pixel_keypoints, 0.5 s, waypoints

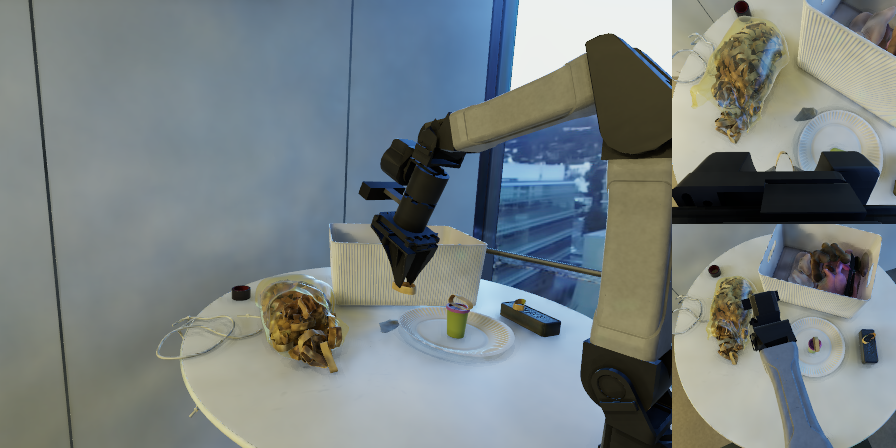R 124 99 654, -29 84 46, 79 -6 61, 25. Camera 336, 3 -99 -16

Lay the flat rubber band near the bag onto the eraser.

R682500593653574622666574585
